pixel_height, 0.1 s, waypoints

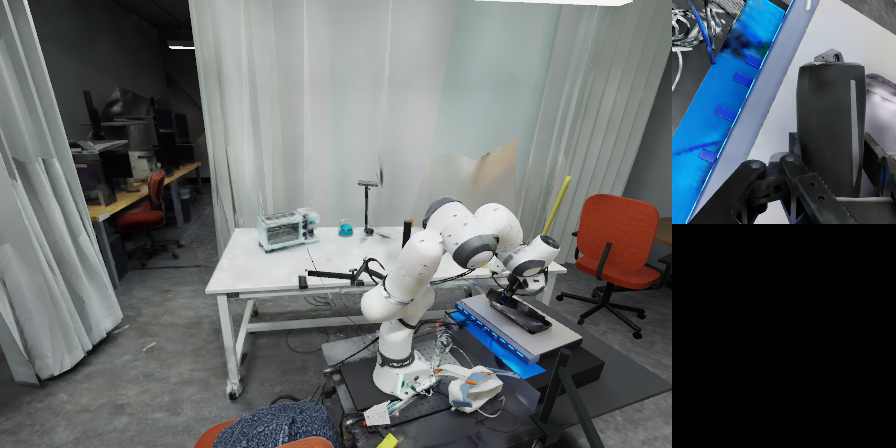R 684 723 1103, -10 91 39, 67 -23 71, 47. Camera 926, 0 34 94, 100 0 0

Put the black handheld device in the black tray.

R509297197499520496459
